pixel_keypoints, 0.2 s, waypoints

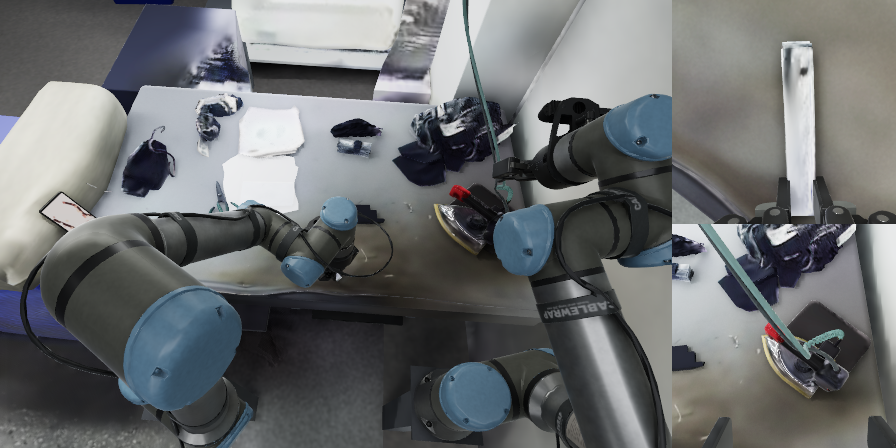R 360 -86 731, 3 6 100, 99 10 -4, 88. L -1 136 1036, -3 50 87, 77 -54 34, 17. Camera 982, 2 -49 -87

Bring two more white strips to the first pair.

L501533479503560478497566484
